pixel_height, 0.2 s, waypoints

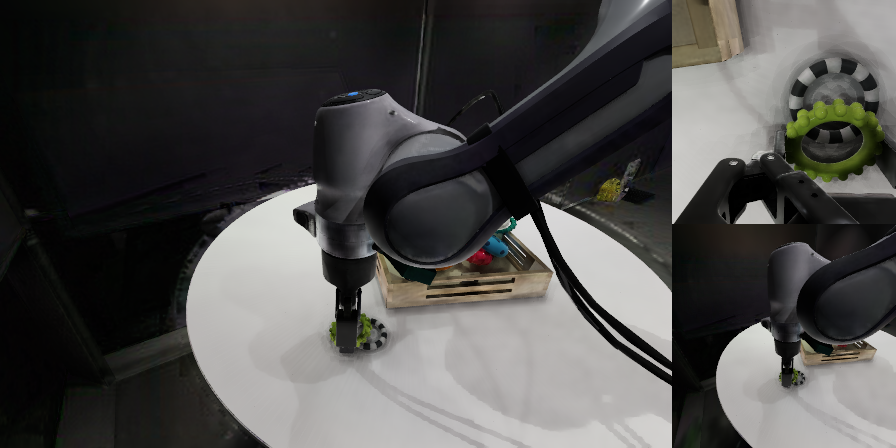R 8 395 358, 0 100 0, -7 0 -100, 66. Camera 406, -2 49 87, 100 4 0

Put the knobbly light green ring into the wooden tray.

R351327019500500499460
